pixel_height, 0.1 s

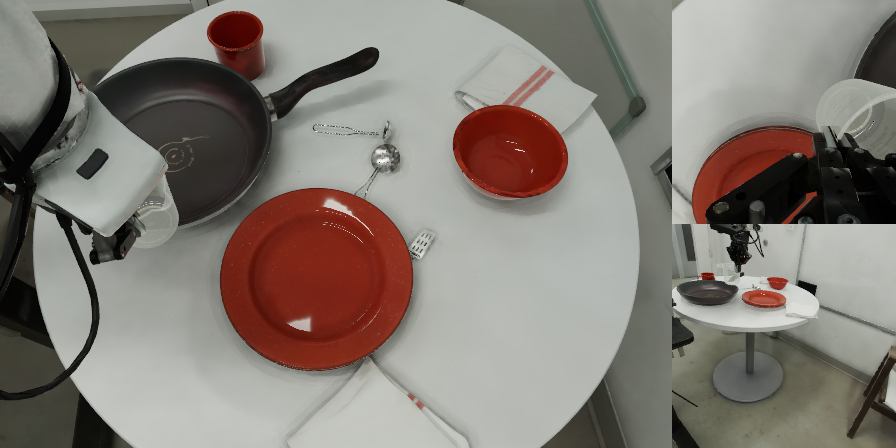R -207 444 224, -4 99 11, -23 -12 97, 4. Camera 640, 0 89 45, 100 -1 0

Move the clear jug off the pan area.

R122253178498482498496
